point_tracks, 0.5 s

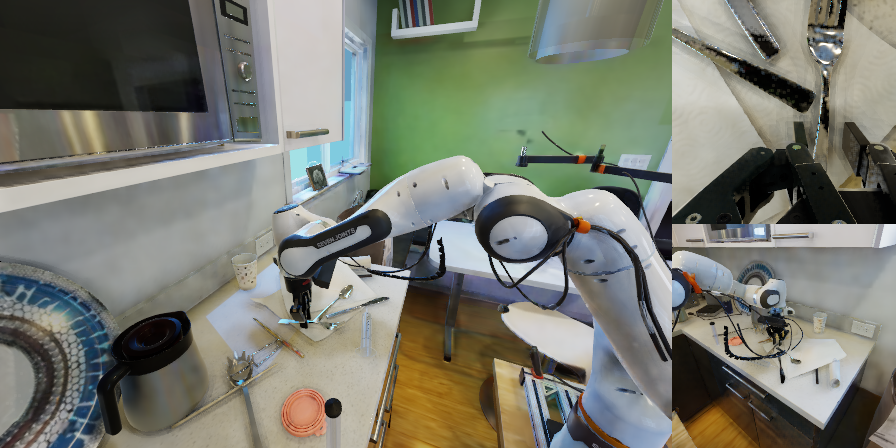R -89 281 789, 11 93 35, -16 36 -92, 32. Camera 567, 0 -93 -36
0: (299.3, 285.0, 0.748)
1: (307.9, 314.0, 0.813)
2: (303.2, 326.3, 0.765)

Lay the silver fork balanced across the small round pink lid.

0: (300.2, 284.9, 0.748)
1: (308.7, 314.0, 0.813)
2: (304.2, 326.1, 0.766)
